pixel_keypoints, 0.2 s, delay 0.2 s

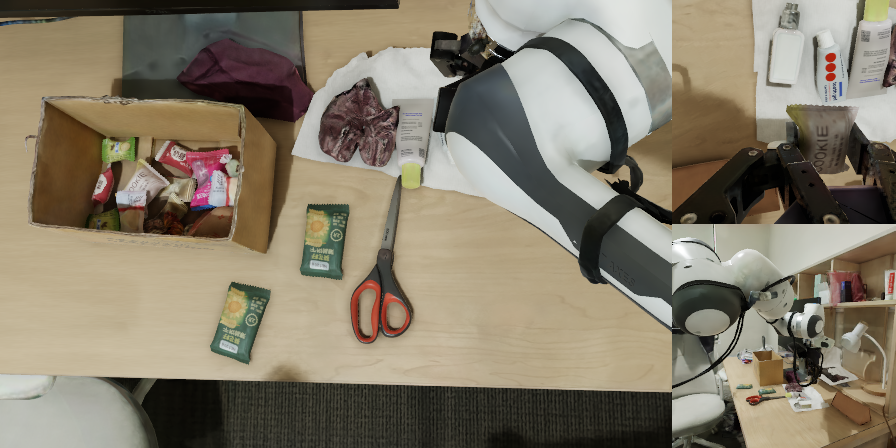R 165 -154 765, 7 10 99, -99 -14 8, 39. Camera 868, -15 -17 -97

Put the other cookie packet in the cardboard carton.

R601257474615304482559292477
